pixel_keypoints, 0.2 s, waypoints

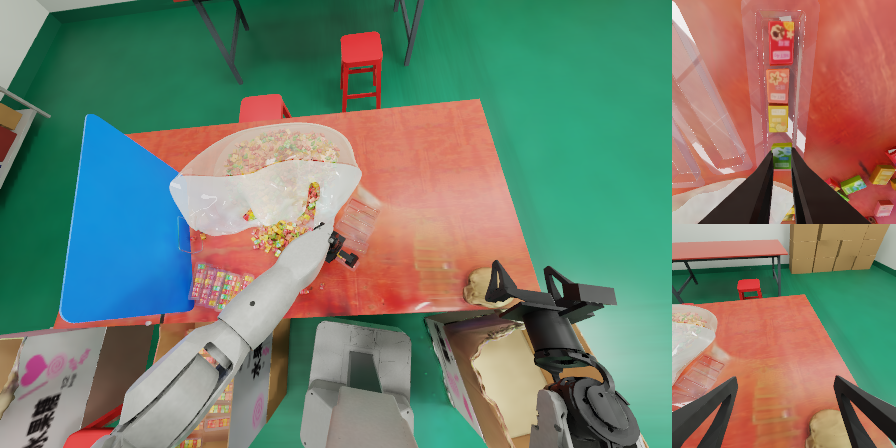R 361 88 419, 17 -75 64, 99 11 -12, 89. L -13 101 823, 8 30 95, -56 80 -21, 15. Base. Head 15 60. Camera 840, -8 -30 -95

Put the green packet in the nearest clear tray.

R714668500 L494530510494547508501533510 B500501500
